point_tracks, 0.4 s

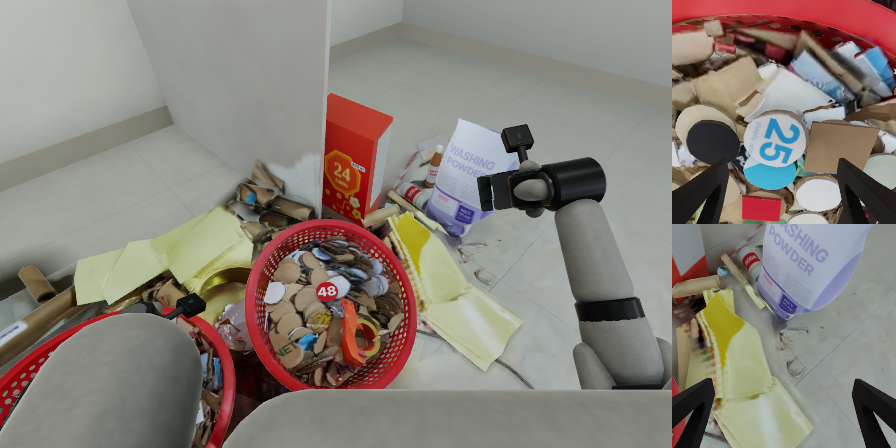R 347 -72 679, 14 -8 99, 97 -17 -15, 89. L -344 274 684, -1 68 73, 78 46 -42, 68. Base. Camera 914, 0 -70 -72
0: (531.8, 187.0, 0.561)
1: (477.9, 193.7, 0.688)
2: (534.0, 183.9, 0.671)
10: (144.6, 331.1, 0.596)
11: (181.5, 370.6, 0.665)
12: (156.9, 343.6, 0.702)
base: (0.000, 0.000, 0.000)

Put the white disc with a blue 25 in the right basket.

0: (531.7, 187.1, 0.561)
1: (478.0, 193.8, 0.688)
2: (533.7, 184.0, 0.672)
10: (138.4, 341.0, 0.603)
11: (176.3, 380.1, 0.670)
12: (151.9, 353.6, 0.709)
base: (0.000, 0.000, -0.001)
